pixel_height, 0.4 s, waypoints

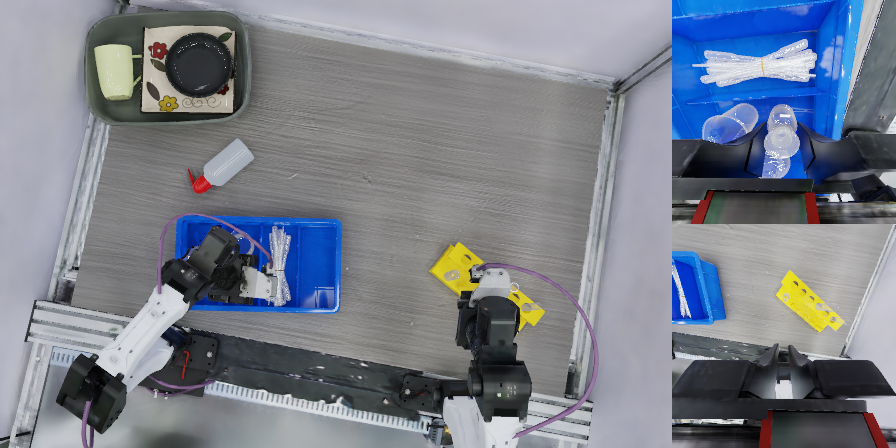R 252 1256 -15, 1 85 53, 100 0 -2, 16. L -200 1467 61, 47 88 -3, -9 2 -100, 45. Camera 1526, 1 99 12, 100 -1 0

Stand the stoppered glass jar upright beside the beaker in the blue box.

R470316271500500500501 L240281059497501496455
